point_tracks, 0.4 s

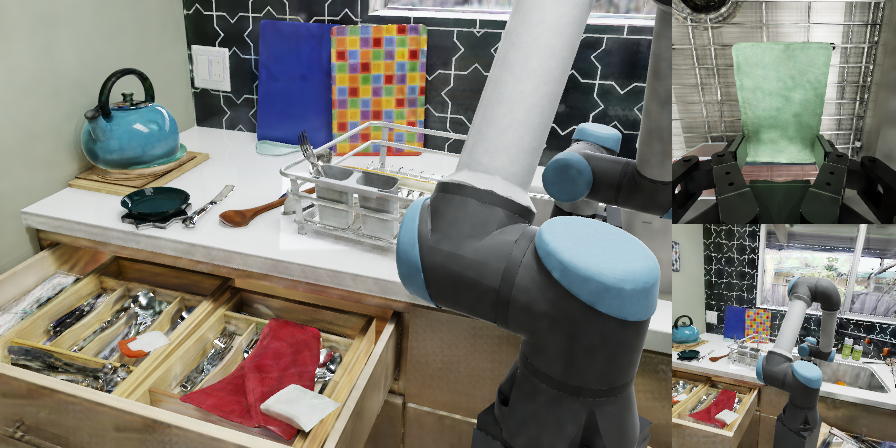R 415 107 1163, -11 89 45, -36 38 -85, 58. Camera 749, 0 -90 -43
0: (570.3, 224.1, 1.109)
1: (553.9, 270.6, 1.196)
2: (551.4, 289.4, 1.130)

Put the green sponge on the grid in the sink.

0: (555.9, 264.7, 1.182)
1: (538.4, 305.0, 1.269)
2: (535.9, 323.2, 1.210)
